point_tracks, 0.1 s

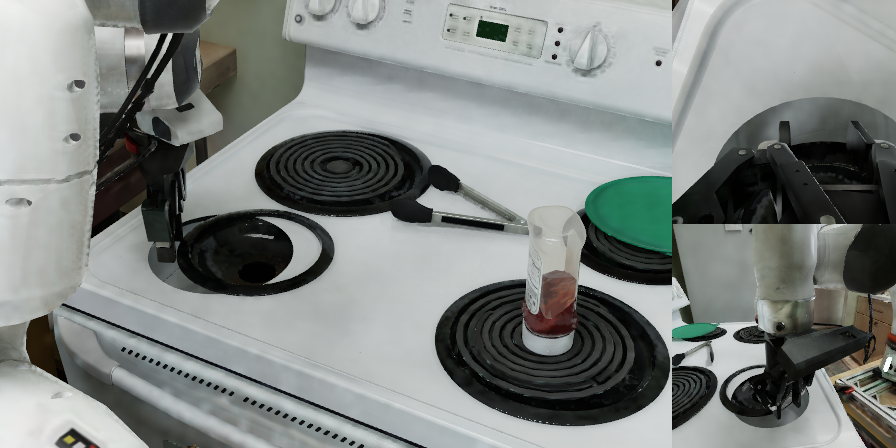R -203 24 1237, -1 86 51, 5 -51 86, 45. Camera 687, 0 -85 -53
0: (161.9, 156.1, 1.176)
1: (164.7, 258.1, 1.209)
2: (175.1, 229.9, 1.265)

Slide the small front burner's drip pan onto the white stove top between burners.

0: (164.6, 156.3, 1.171)
1: (165.5, 258.1, 1.206)
2: (175.6, 229.1, 1.262)
